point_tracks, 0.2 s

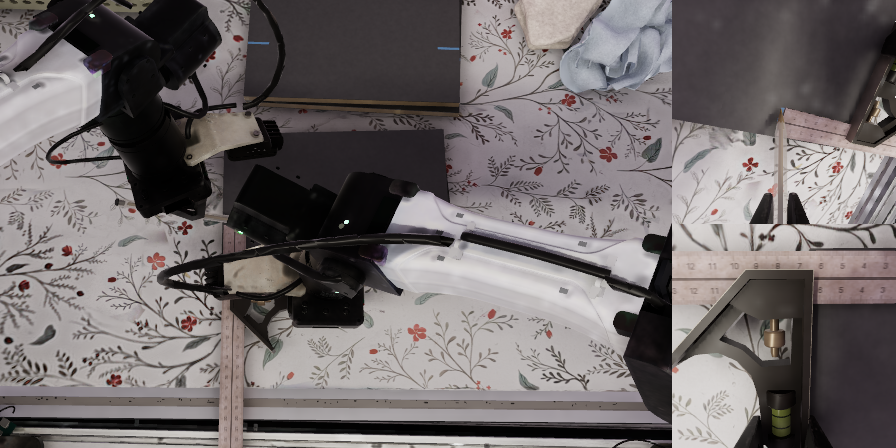R -24 70 855, -20 30 93, -3 -95 30, 26. L -144 -17 844, 20 50 84, 32 78 -54, 7. Camera 875, -1 -30 -95
0: (335.2, 262.3, 0.743)
1: (312.3, 315.2, 0.848)
2: (311.4, 270.9, 0.862)
10: (145.6, 135.8, 0.743)
11: (195.4, 217.4, 0.836)
12: (189.2, 196.7, 0.851)

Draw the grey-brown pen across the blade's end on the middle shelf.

0: (335.3, 262.3, 0.743)
1: (312.1, 302.5, 0.852)
2: (311.7, 283.3, 0.858)
10: (144.7, 137.7, 0.745)
11: (193.2, 216.7, 0.840)
12: (188.6, 201.4, 0.851)
